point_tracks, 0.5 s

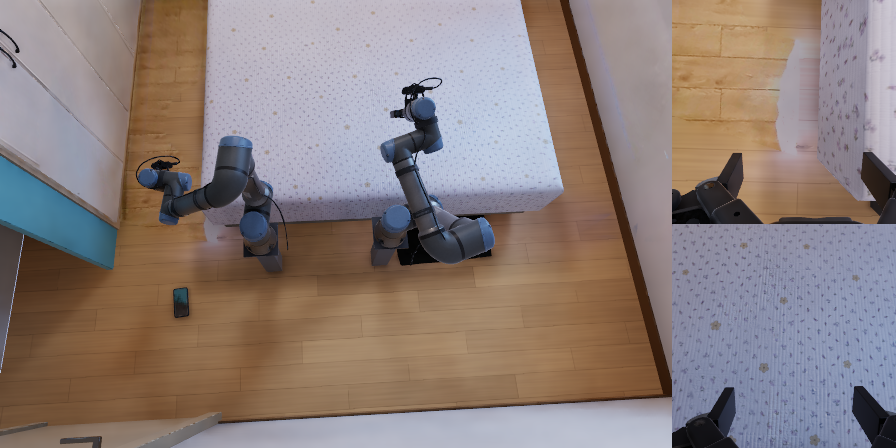R 289 -450 1805, -5 -18 98, 100 -9 3, 87. L -754 -172 2068, -1 4 100, 100 -10 1, 88. Camera 2521, 1 -31 -95
0: (412.8, 112.1, 1.687)
1: (393.5, 115.3, 1.804)
2: (419.4, 113.1, 1.807)
10: (165.5, 184.1, 1.948)
11: (186.7, 186.3, 2.068)
12: (163.8, 188.5, 2.067)

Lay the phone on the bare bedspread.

0: (412.8, 112.1, 1.687)
1: (393.4, 115.3, 1.804)
2: (419.4, 113.1, 1.807)
10: (154.7, 213.5, 2.015)
11: (175.8, 215.6, 2.136)
12: (153.6, 218.0, 2.134)
